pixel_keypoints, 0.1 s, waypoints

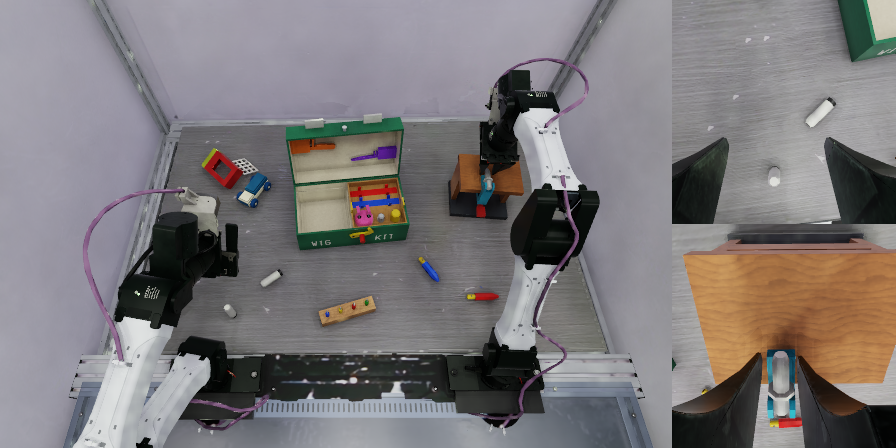R 367 -135 984, 5 19 98, 100 7 -7, 26. L -241 57 832, 8 -34 94, 100 7 -6, 71. Camera 955, -2 -50 -87

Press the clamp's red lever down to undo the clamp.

R674381462644408467667410466 L360581499404544500363539500
